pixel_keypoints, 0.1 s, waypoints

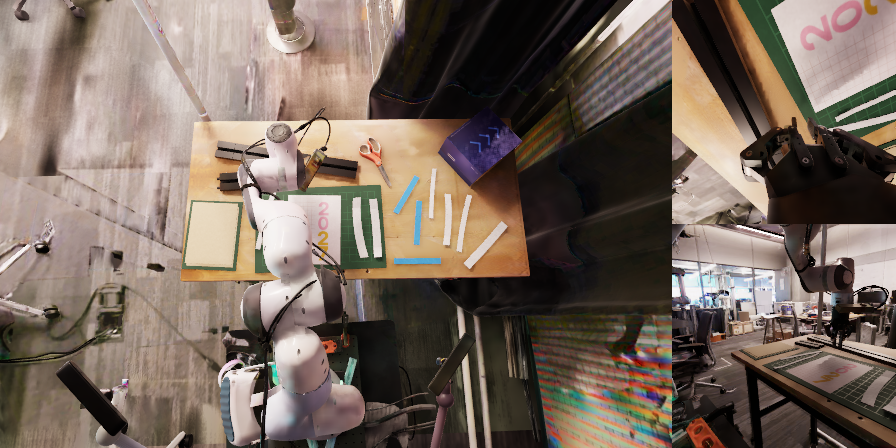R -158 -150 1332, -4 30 95, -49 83 -28, 20. Camera 1308, 0 -24 -97

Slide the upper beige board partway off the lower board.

R435417488442433489438444491
